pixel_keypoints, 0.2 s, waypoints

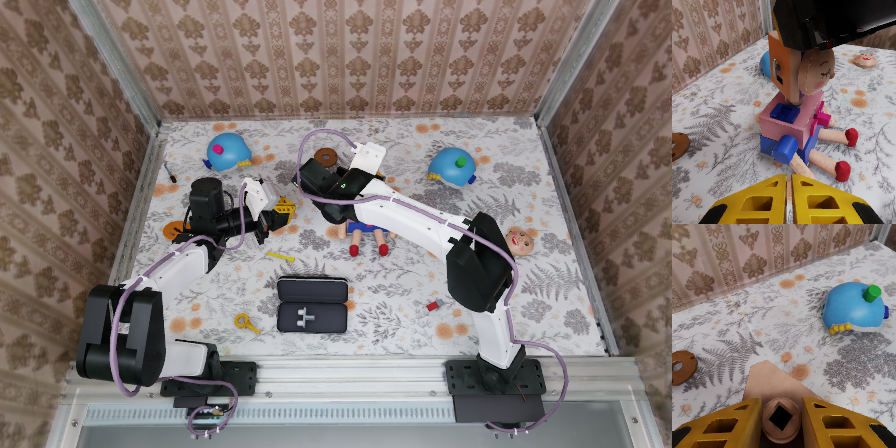R 76 -107 921, 42 -44 79, 88 41 -24, 20. L -99 -34 909, 87 -25 42, 43 79 -44, 0. Camera 958, -3 -49 -87

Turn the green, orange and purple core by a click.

R523462496530425499539428506 L401497500456482500453471500
